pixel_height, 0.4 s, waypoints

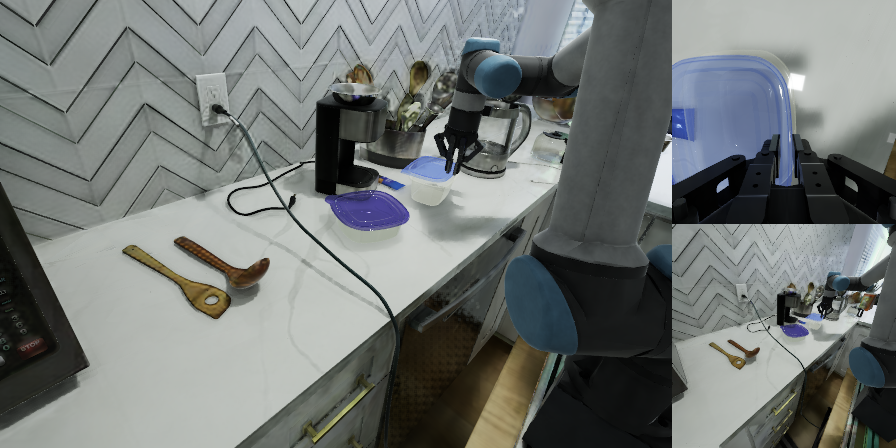R 329 368 881, 0 100 0, 83 0 -56, 11. Camera 477, 3 54 84, 100 -5 0

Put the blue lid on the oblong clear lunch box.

R456169102500500500489
